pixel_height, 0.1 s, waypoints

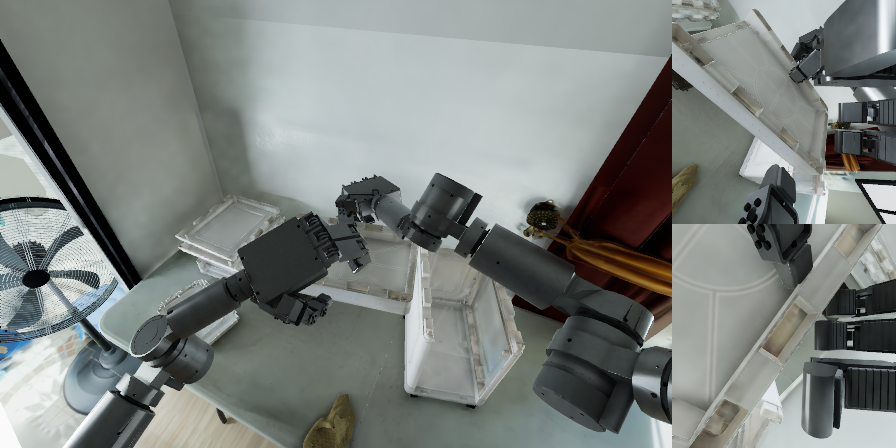R 54 519 582, -7 99 -9, -23 -11 -97, 21, tips -62 -73 131, -64 -104 128, -33 -103 110, -6 -90 64. L 1 431 355, 39 89 23, 57 -43 70, 59, tips -59 78 133, -67 141 127, -47 171 130, -11 105 32. Base. Head 0 41. Camera 931, 0 65 76, 100 0 0

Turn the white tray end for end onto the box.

R358228413500502500479t500500500i499499501m500499501r500500500 L336278500500500500503t500500500i501499500m501499500r500500500 B509499528
